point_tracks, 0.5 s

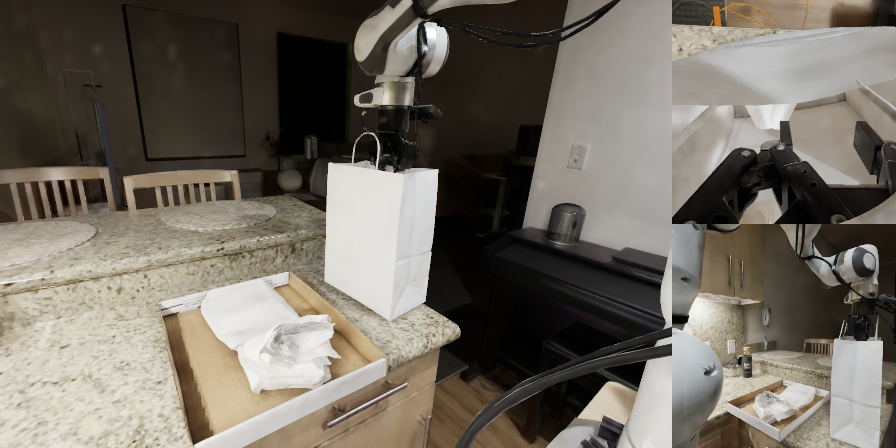R 127 -102 785, -1 96 28, 56 23 -80, 51. Camera 318, 2 -95 -30
0: (391.4, 129.7, 0.752)
1: (378.9, 179.8, 0.813)
2: (399.1, 183.7, 0.757)

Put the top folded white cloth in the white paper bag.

0: (394.8, 63.6, 0.715)
1: (381.1, 121.1, 0.778)
2: (402.3, 121.0, 0.721)
